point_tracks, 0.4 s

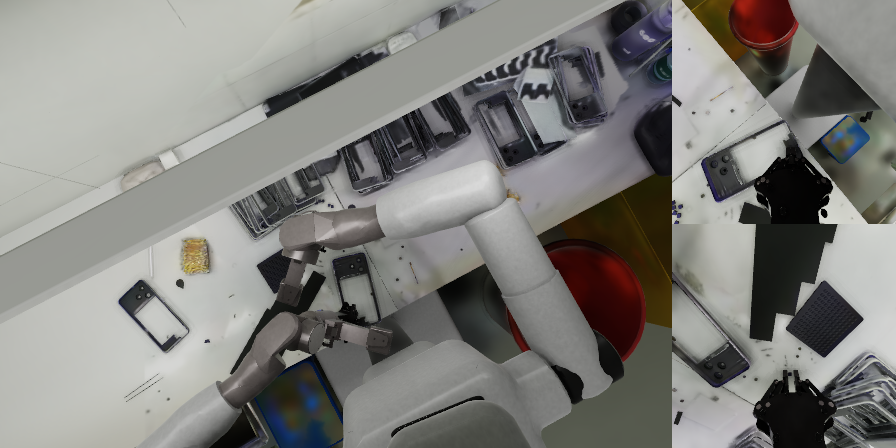R -62 43 1122, 0 5 100, -94 -34 2, 10. L 48 232 1106, 45 14 88, -20 98 -6, 0. Camera 1131, 0 -5 -100
0: (307.5, 240.8, 1.002)
1: (316.3, 243.8, 1.121)
2: (304.8, 239.6, 1.122)
10: (333.2, 323.5, 1.000)
11: (355.4, 325.4, 1.105)
12: (357.1, 317.1, 1.106)

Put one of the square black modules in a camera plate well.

0: (307.2, 241.2, 1.003)
1: (314.5, 243.5, 1.122)
2: (306.6, 240.6, 1.123)
10: (333.2, 323.5, 1.001)
11: (355.3, 325.4, 1.106)
12: (357.0, 317.1, 1.107)
